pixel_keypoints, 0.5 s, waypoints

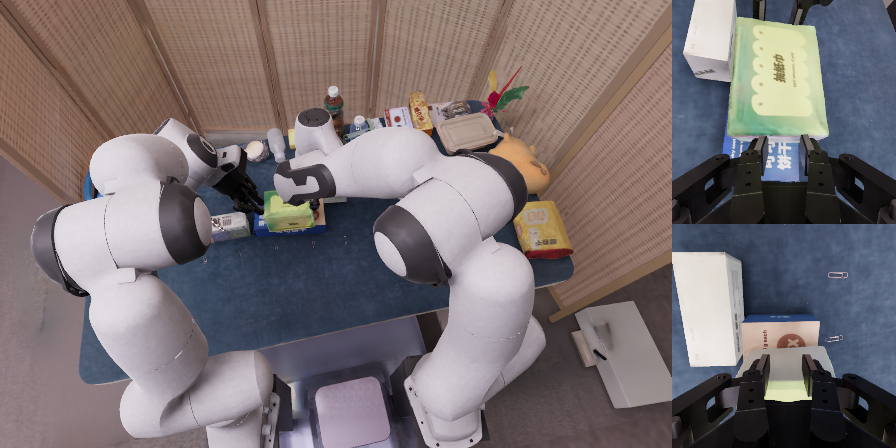R -64 -68 1135, -5 49 87, 8 87 -48, 30. L -217 -53 1129, 56 50 66, 7 76 -64, 30. Camera 1101, -2 -46 -89

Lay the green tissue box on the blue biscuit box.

R475430499474455498475475503 L394435507425482506426460510
